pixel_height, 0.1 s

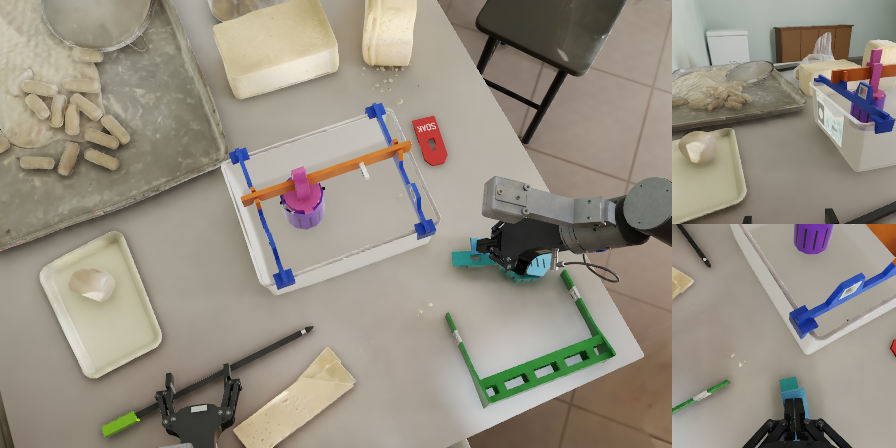R 204 875 272, -57 82 10, 19 1 98, 0. L -185 918 98, -14 31 94, 99 0 14, 70. Camera 968, 0 94 33, 100 0 0

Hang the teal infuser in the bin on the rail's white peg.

R474249074498490483500 L199380049500500500501
